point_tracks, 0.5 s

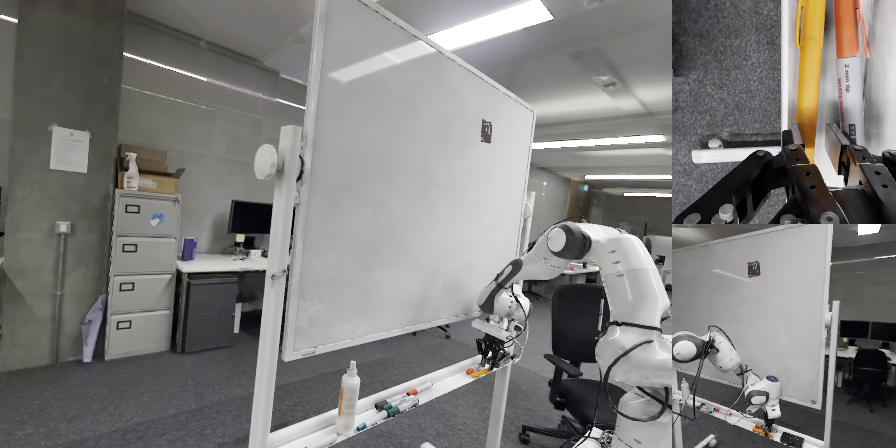R 596 562 1372, -27 96 3, -62 -20 76, 23. Camera 577, 12 -99 -5
0: (495.3, 337.1, 1.369)
1: (492.0, 368.8, 1.356)
2: (481.6, 363.3, 1.389)

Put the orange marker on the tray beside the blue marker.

0: (494.4, 339.3, 1.370)
1: (491.0, 370.8, 1.360)
2: (480.5, 365.0, 1.393)
